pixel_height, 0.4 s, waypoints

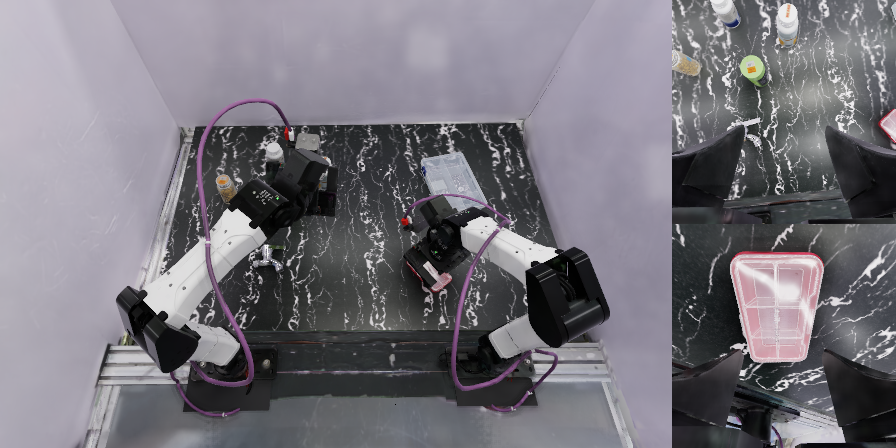R 252 914 377, -8 99 10, 79 1 61, 86. L -77 688 465, 6 65 75, 99 2 -10, 86. Camera 952, -1 87 50, 100 2 0

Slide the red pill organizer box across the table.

R433272022504502502495 L305197264
